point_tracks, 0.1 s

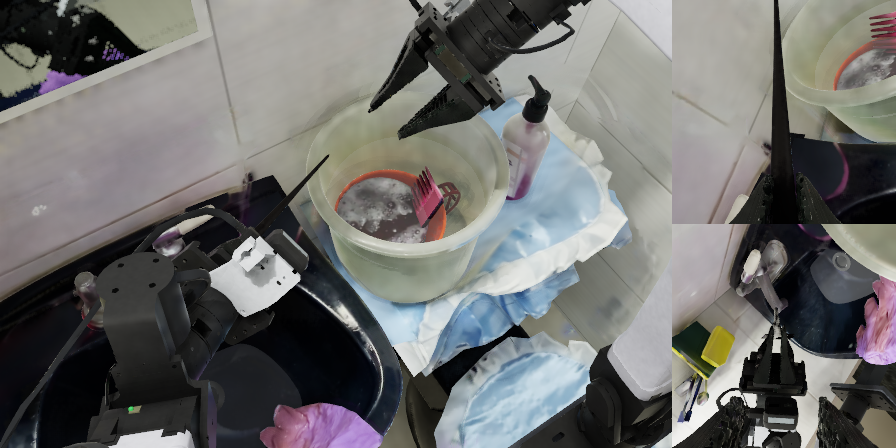R 55 -105 602, -70 56 44, 70 64 30, 38. L -87 19 646, 31 -58 76, 67 69 26, 13. Camera 825, 0 -50 -87
0: (496.0, 26.1, 0.549)
1: (373.2, 92.8, 0.594)
2: (414.2, 134.9, 0.611)
10: (194.7, 324.3, 0.555)
11: (262.1, 253.5, 0.650)
12: (239.2, 231.3, 0.642)

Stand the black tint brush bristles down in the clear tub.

0: (496.0, 26.4, 0.549)
1: (373.0, 93.0, 0.593)
2: (414.4, 135.4, 0.611)
10: (192.0, 307.8, 0.542)
11: (261.1, 227.2, 0.628)
12: (247.3, 213.1, 0.622)
